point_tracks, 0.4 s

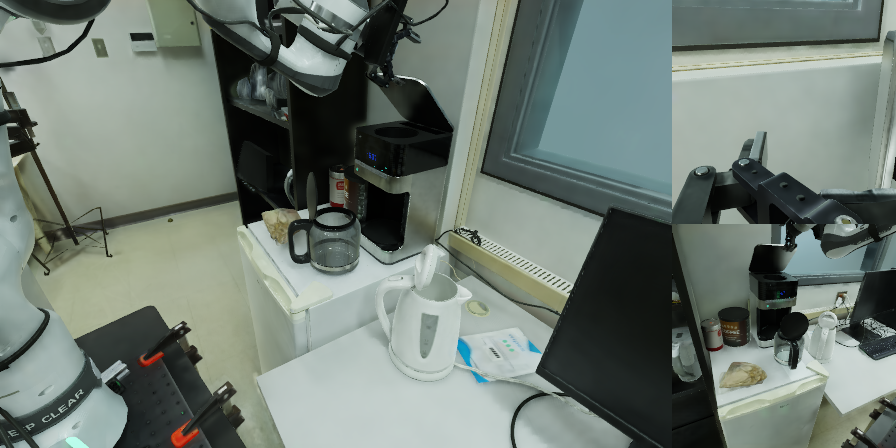R 174 -378 773, 79 10 60, -34 90 28, 88. Camera 576, 0 -87 -50
0: (373.5, 40.6, 0.700)
1: (419.7, 38.9, 0.757)
2: (401.3, 86.5, 0.788)

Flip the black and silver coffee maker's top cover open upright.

0: (398.3, 31.2, 0.729)
1: (441.3, 18.8, 0.774)
2: (427.8, 68.4, 0.816)
